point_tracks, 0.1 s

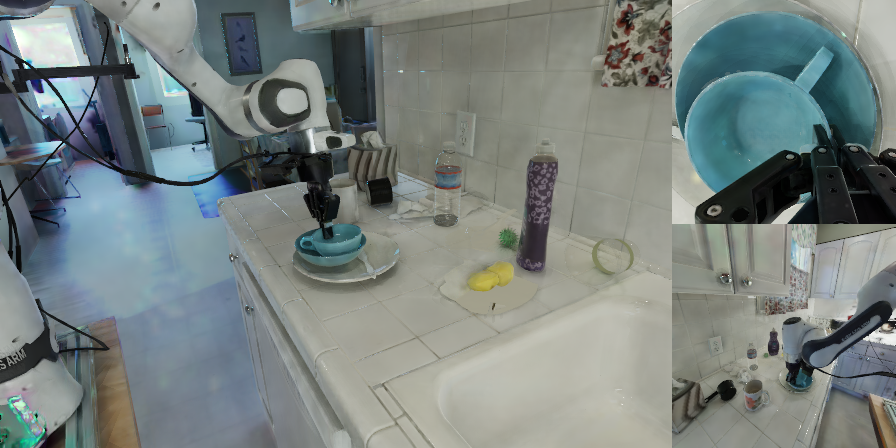R -20 18 880, 17 96 21, -46 -12 88, 5. Camera 411, -8 -92 -39
0: (316.8, 176.9, 0.855)
1: (329.4, 233.4, 0.869)
2: (324.3, 231.8, 0.892)

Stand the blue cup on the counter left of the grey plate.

0: (315.3, 177.7, 0.851)
1: (327.5, 234.2, 0.868)
2: (323.3, 232.9, 0.886)
